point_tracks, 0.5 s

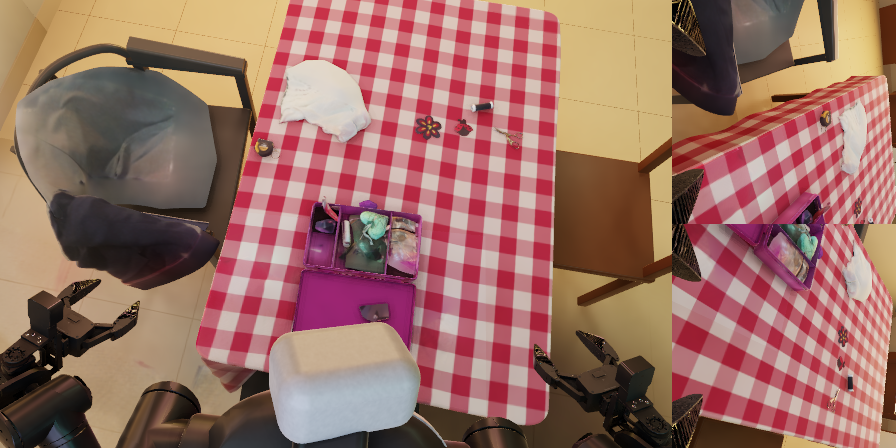R 448 231 1033, -26 -51 82, 96 -24 15, 92. L -444 136 1043, 36 -46 81, 89 43 -15, 92. Camera 1233, 2 -35 -94
0: (593.2, 380.8, 0.934)
1: (529.0, 343.7, 1.024)
2: (577.7, 328.5, 1.041)
10: (77.6, 325.5, 0.946)
11: (144.9, 301.7, 1.035)
12: (100.2, 277.2, 1.051)

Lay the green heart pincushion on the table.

0: (567.5, 353.7, 0.955)
1: (504.6, 331.3, 1.052)
2: (549.1, 304.7, 1.063)
10: (90.0, 318.1, 0.954)
11: (158.7, 303.7, 1.039)
12: (119.9, 271.6, 1.060)
